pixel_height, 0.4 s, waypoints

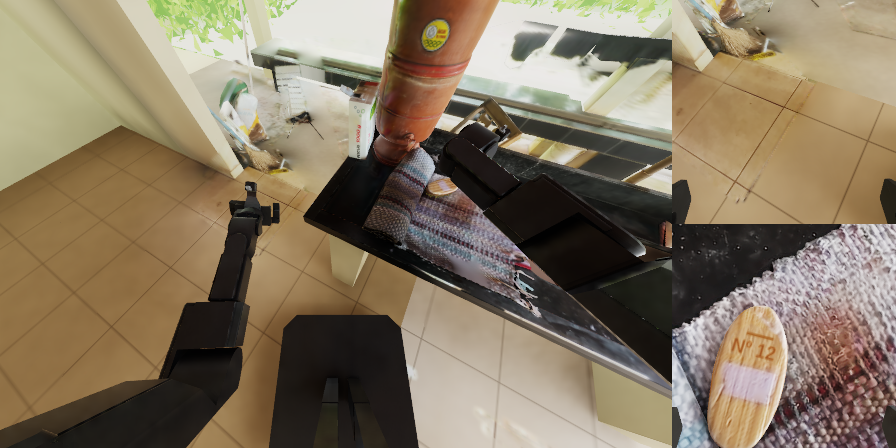R 383 422 417, 42 87 27, 51 2 -86, 99. L -266 529 383, -13 54 83, 98 17 4, 99. Base. Camera 545, -1 87 50, 100 1 0

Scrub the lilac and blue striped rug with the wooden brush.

R452174084495520505499 L260205016 B500500500
